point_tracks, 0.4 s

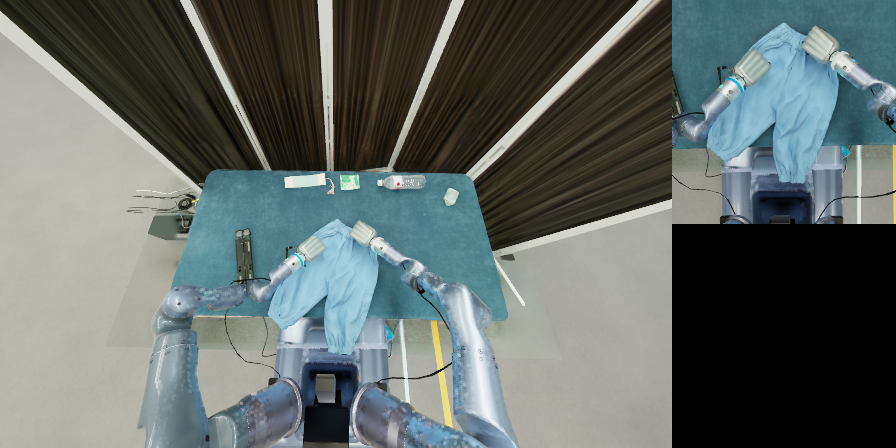R 111 61 887, 0 34 94, -83 -52 19, 0, tips -13 99 106, -30 105 132, -33 76 90, -45 76 72, -61 78 61. L -88 129 862, 1 35 94, 79 -58 21, 0, tips -7 97 105, 9 107 133, 18 76 89, 32 78 74, 50 79 67. Camera 858, 0 -36 -93
0: (364.1, 228.9, 0.775)
1: (362.3, 238.5, 0.885)
2: (358.6, 236.1, 0.889)
3: (-0.013, 0.099, 0.106)
4: (-0.030, 0.105, 0.132)
5: (-0.033, 0.076, 0.090)
6: (-0.045, 0.076, 0.072)
7: (-0.061, 0.078, 0.061)
10: (313.0, 246.5, 0.749)
11: (318.0, 251.8, 0.864)
12: (314.4, 254.5, 0.860)
13: (-0.007, 0.097, 0.105)
14: (0.009, 0.107, 0.133)
15: (0.018, 0.076, 0.089)
16: (0.032, 0.078, 0.074)
17: (0.050, 0.079, 0.067)

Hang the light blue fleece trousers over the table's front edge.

0: (352.1, 226.5, 0.783)
1: (351.9, 236.7, 0.893)
2: (348.2, 234.4, 0.897)
4: (-0.029, 0.105, 0.132)
10: (304.7, 252.7, 0.744)
11: (310.6, 257.5, 0.858)
12: (306.9, 260.3, 0.853)
13: (-0.007, 0.097, 0.106)
14: (0.009, 0.106, 0.133)
